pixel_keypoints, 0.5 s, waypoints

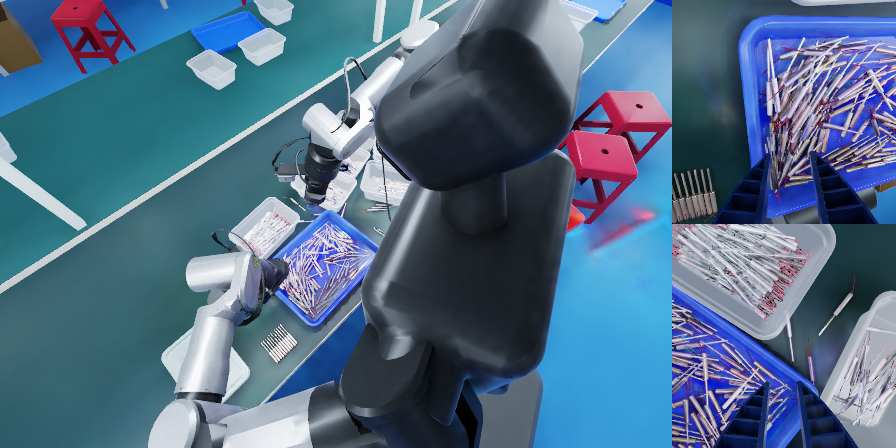R -73 -62 943, -26 47 85, 9 -86 50, 21. L -146 158 858, 20 25 95, 58 -81 9, 29. Camera 917, 0 -50 -86

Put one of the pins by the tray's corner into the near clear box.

R481449584471491572472471574 L391636383424620400410650399
